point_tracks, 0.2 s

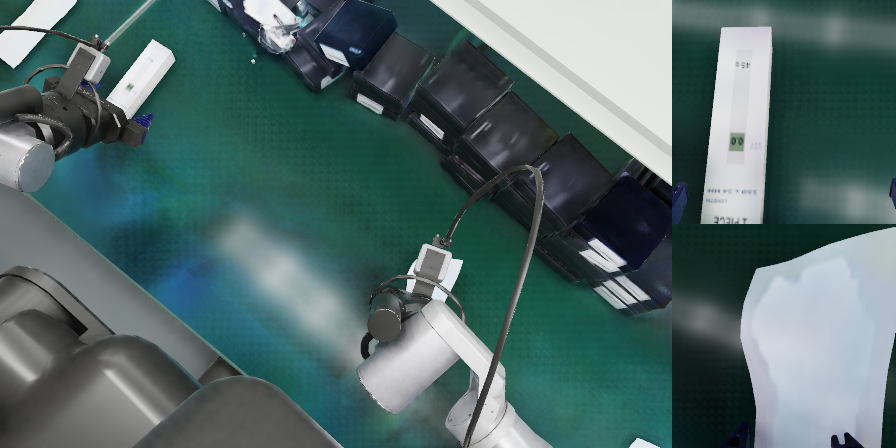R 119 124 934, 12 -13 98, 94 33 -7, 38. L -343 -200 972, 28 -43 86, 86 50 -3, 99. Camera 1026, 0 -20 -98
0: (413.8, 327.0, 0.816)
1: (395.2, 297.8, 0.936)
2: (431.0, 310.5, 0.932)
10: (75.1, 121.3, 0.869)
11: (155.0, 118.6, 0.971)
12: (92.0, 82.0, 0.974)

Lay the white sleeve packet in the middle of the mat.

0: (376.9, 303.9, 0.822)
1: (365.2, 279.4, 0.942)
2: (393.6, 287.8, 0.939)
10: (101.9, 126.2, 0.851)
11: (179.6, 128.3, 0.956)
12: (115.0, 92.0, 0.962)
